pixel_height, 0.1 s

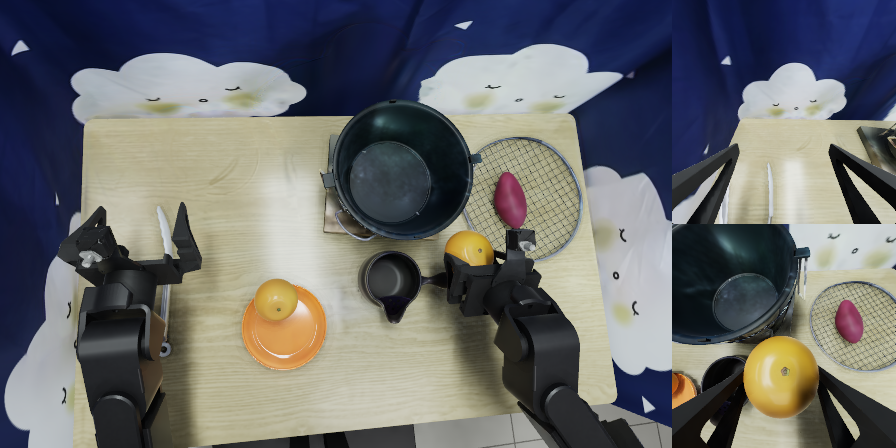R 271 573 34, -10 78 62, 99 6 8, 72. L -203 523 87, -7 36 93, 100 0 7, 99. Camera 733, 10 98 15, 99 -10 0

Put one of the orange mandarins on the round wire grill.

R490243156499505498473 L142214210
